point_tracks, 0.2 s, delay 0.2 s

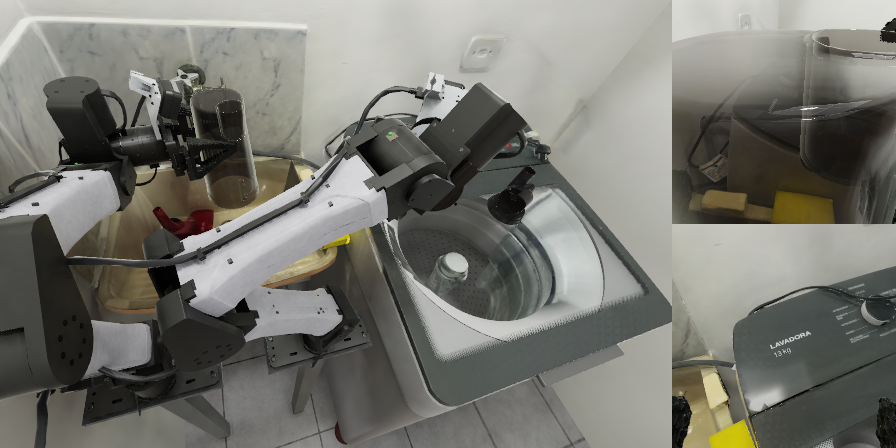R 119 -136 495, 5 -51 86, 97 22 7, 93. L -192 -152 520, 88 -28 39, 46 72 -52, 82. Camera 820, 14 -62 -77
0: (424.1, 164.8, 0.392)
1: (375.9, 131.0, 0.491)
2: (443.2, 147.6, 0.499)
10: (143.2, 146.4, 0.473)
11: (231.4, 151.9, 0.494)
12: (215.2, 117.8, 0.547)

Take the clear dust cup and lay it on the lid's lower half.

0: (396.4, 168.5, 0.389)
1: (325.2, 133.0, 0.458)
2: (392.8, 130.0, 0.493)
10: (143.2, 146.4, 0.473)
11: (230.2, 149.4, 0.497)
12: (216.2, 119.8, 0.543)
